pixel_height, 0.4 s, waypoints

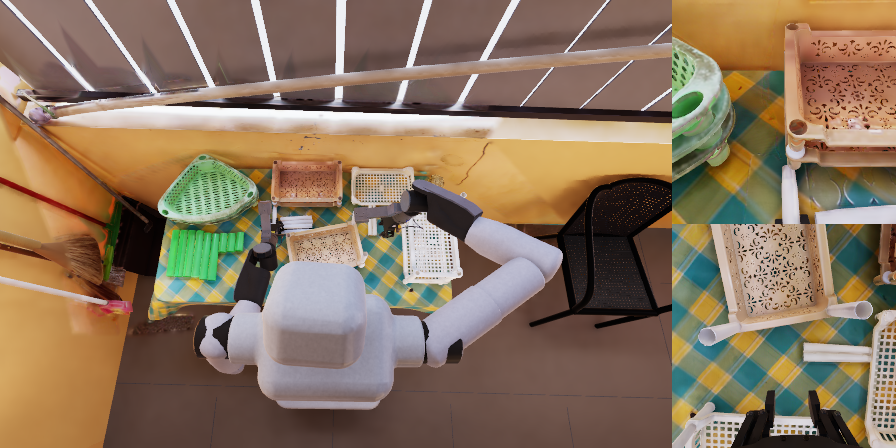R 174 1120 348, -21 98 -1, -2 0 100, 31. L -227 1293 431, -3 71 71, 100 0 4, 16. Camera 1309, 1 95 31, 100 -1 0

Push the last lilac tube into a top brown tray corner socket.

R382229188500500500501 L270226021500501501484
